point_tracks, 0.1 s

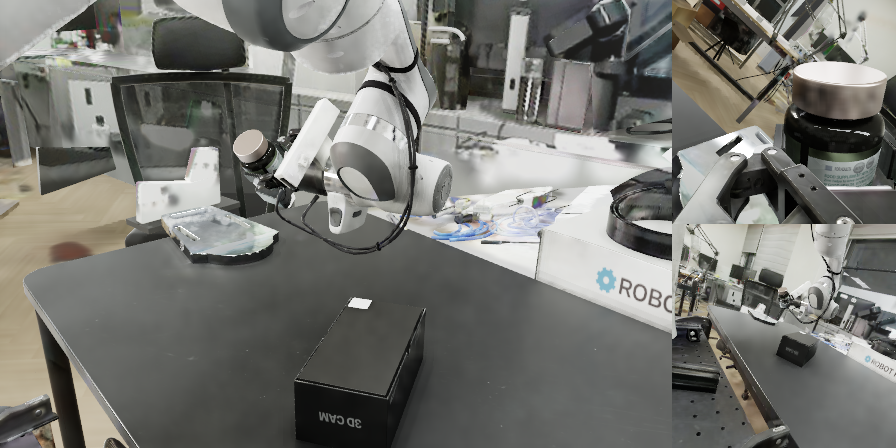R -127 -105 1025, -80 -17 58, 43 -84 34, 63. Camera 449, 0 -94 -35
0: (315.8, 169.8, 0.955)
1: (248.2, 181.3, 1.011)
2: (271.5, 141.5, 1.039)

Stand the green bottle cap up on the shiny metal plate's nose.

0: (302.3, 176.0, 0.983)
1: (241.2, 174.9, 1.041)
2: (257.4, 161.8, 1.067)
